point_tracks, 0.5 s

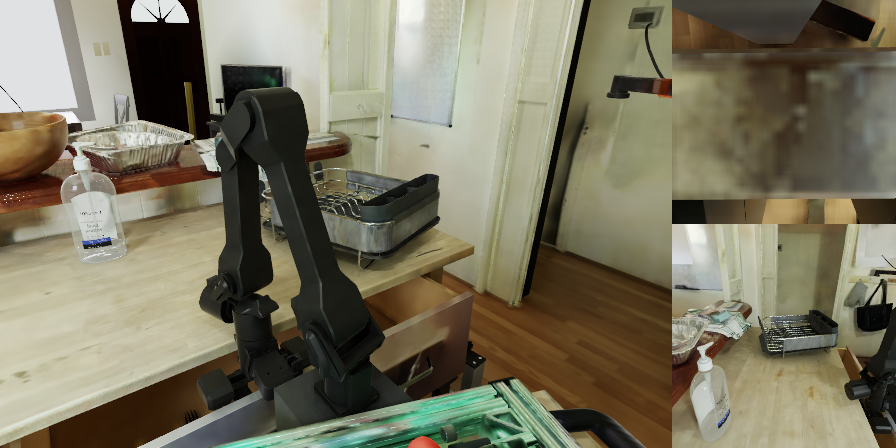R -121 304 706, 5 95 31, -82 22 -53, 35. Camera 451, 0 -92 -39
0: (255.6, 344.2, 0.668)
1: (278.1, 398.7, 0.720)
2: (248.2, 413.2, 0.691)

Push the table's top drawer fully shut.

0: (251.4, 308.3, 0.646)
1: (275.2, 367.3, 0.697)
2: (243.8, 381.2, 0.668)
